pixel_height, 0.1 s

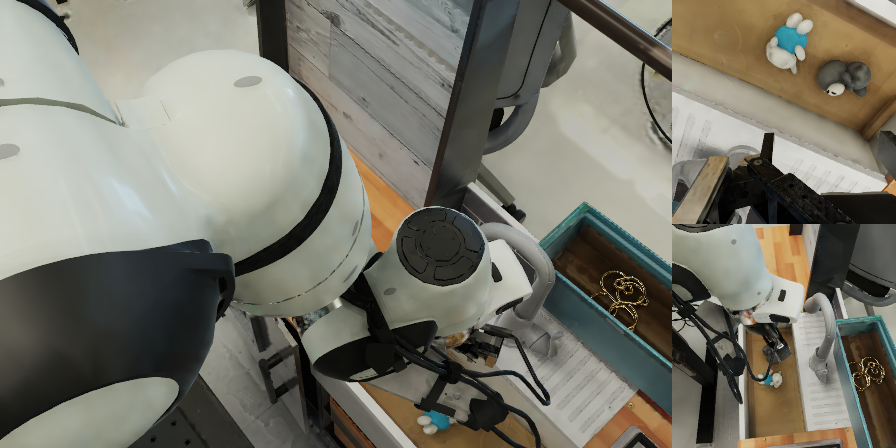R 128 849 306, 14 98 11, -92 8 39, 77. Camera 1033, 0 87 49, 100 0 0

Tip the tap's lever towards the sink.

R488354227518522493499
